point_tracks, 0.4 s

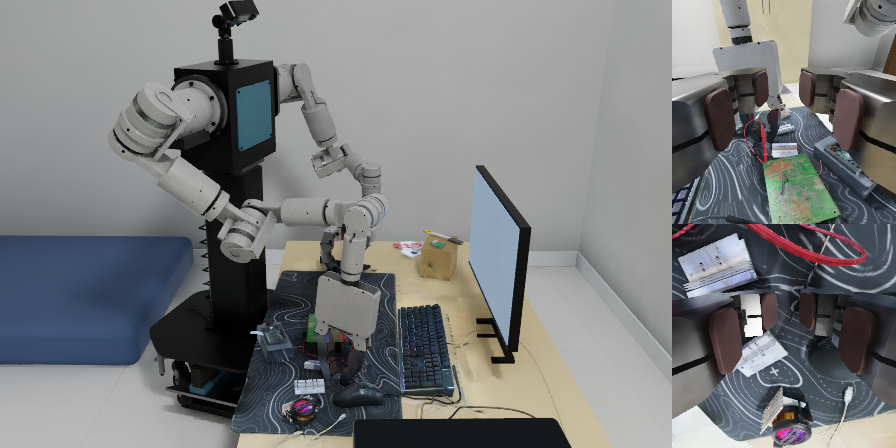R 4 399 1680, -10 92 38, 84 28 -46, 34. L -2 93 1799, -27 41 -87, -96 -6 27, 45. Camera 962, 0 -94 -34
0: (342.5, 338.1, 1.635)
1: (328.9, 373.4, 1.693)
2: (346.6, 381.5, 1.668)
10: (346.2, 238.9, 1.903)
11: (324.2, 256.5, 1.807)
12: (346.6, 258.1, 1.790)

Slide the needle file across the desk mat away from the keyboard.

0: (342.0, 338.6, 1.632)
1: (329.2, 373.3, 1.693)
2: (345.8, 382.4, 1.664)
10: (345.7, 239.4, 1.905)
11: (323.5, 257.0, 1.808)
12: (346.0, 258.6, 1.791)
